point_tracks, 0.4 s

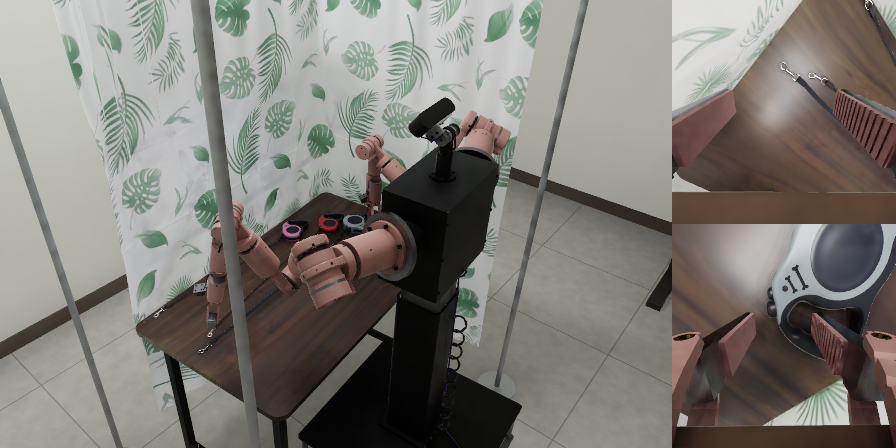R 137 -11 2215, 0 82 57, -23 -55 80, 51. L -339 248 1616, -22 69 69, -7 -71 70, 81. Camera 1295, 0 -83 -56
0: (373.6, 193.8, 2.147)
1: (375.2, 226.4, 2.187)
2: (369.9, 216.1, 2.244)
10: (215.8, 287.6, 1.534)
11: (213.4, 299.9, 1.652)
12: (210.8, 330.3, 1.581)

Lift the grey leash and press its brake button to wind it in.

0: (373.8, 196.4, 2.154)
1: (375.5, 228.7, 2.194)
2: (370.2, 218.3, 2.251)
10: (215.8, 287.7, 1.534)
11: (213.5, 299.9, 1.652)
12: (210.8, 330.4, 1.581)
